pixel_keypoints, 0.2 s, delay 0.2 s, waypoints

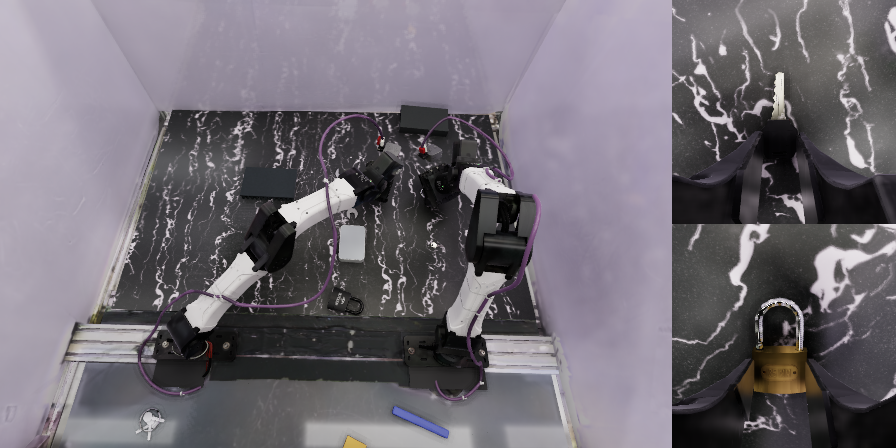R 283 -76 1060, -25 0 97, 87 -43 23, 36. L 126 -103 1072, 27 -26 93, 93 33 -18, 25. Camera 929, 0 -46 -89

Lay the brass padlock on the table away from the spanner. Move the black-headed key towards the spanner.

R618457499592464503598459495 L535460500552454498532443502
